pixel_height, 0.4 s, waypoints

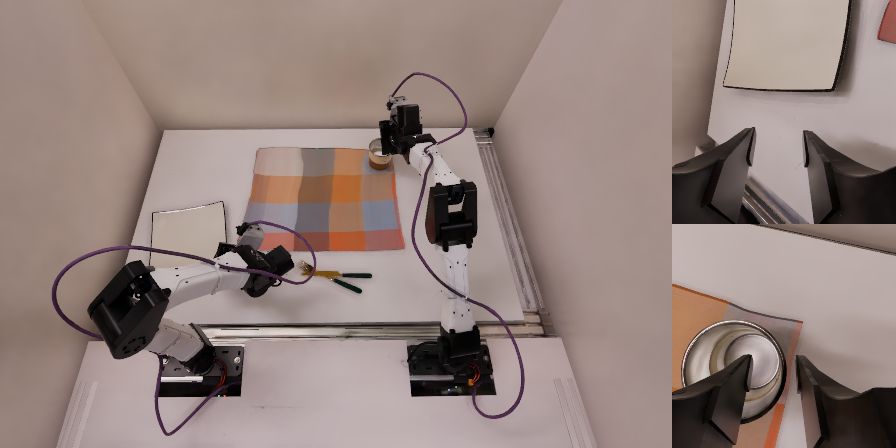R 168 882 812, -18 61 77, 97 0 22, 35. L -308 874 383, -64 47 61, 71 67 22, 37. Camera 966, 0 86 51, 100 1 0

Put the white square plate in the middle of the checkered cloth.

R390142094502500501501 L222270048468526544499
